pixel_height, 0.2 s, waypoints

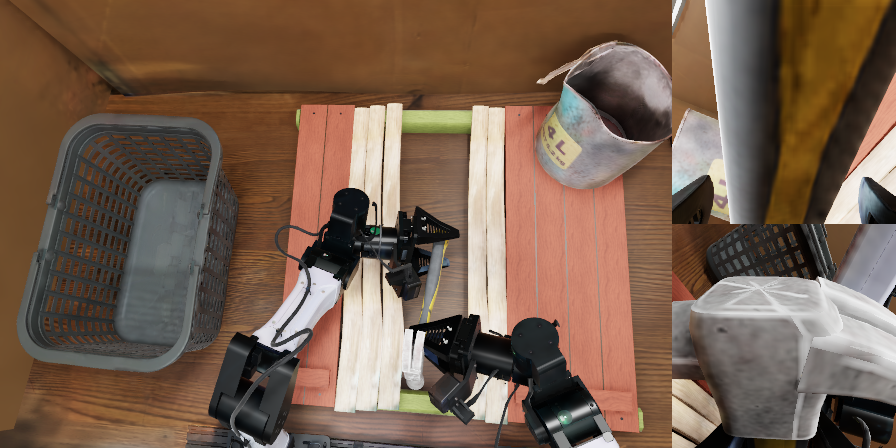R 15 848 53, -93 26 27, -12 -89 44, 25. L 72 925 205, 98 16 -8, -18 87 -47, 70. Camera 1128, -12 96 26, 99 13 0

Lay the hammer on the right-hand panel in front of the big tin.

R417340284500498502475 L443243202505498500500
